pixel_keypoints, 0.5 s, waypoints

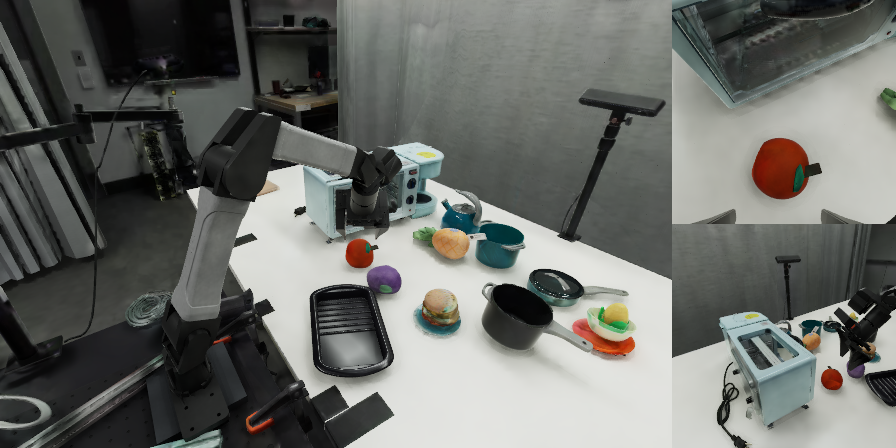R 62 31 854, 0 38 93, 100 -1 0, 74. Camera 564, -3 -87 -49

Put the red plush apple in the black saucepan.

R514519537504529547539537522
